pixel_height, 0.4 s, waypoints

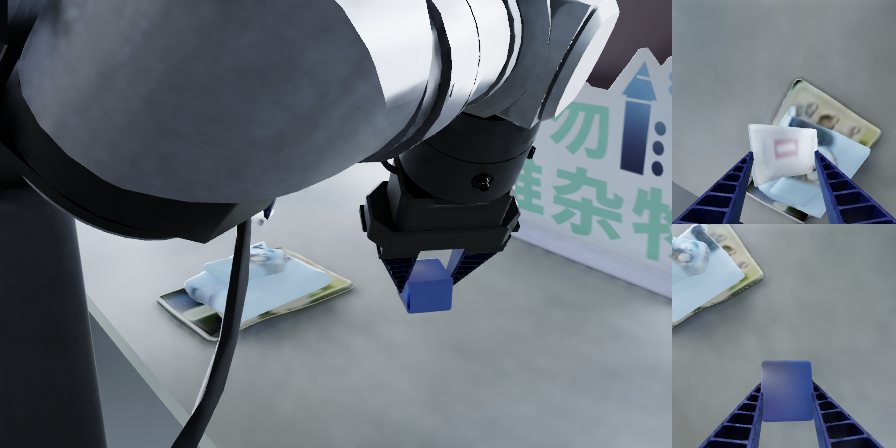R 79 289 581, -9 82 56, 99 0 15, 40. L -109 297 784, 5 98 20, 96 0 -27, 59. Camera 378, 0 37 93, 100 0 0

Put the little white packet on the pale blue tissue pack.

R424280089500500500493 L252237068501500500494
